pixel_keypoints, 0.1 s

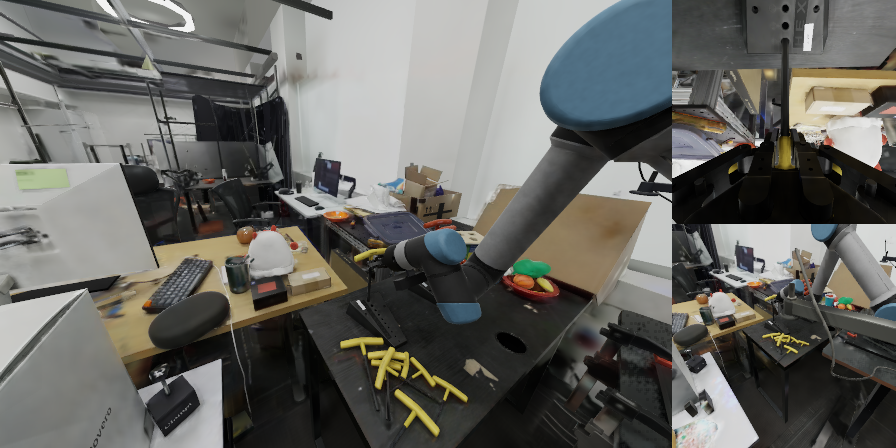R 124 129 690, -38 29 88, -89 15 -44, 13. Camera 568, 1 -93 -36

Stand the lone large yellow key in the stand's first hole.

R562564501541568498536570506
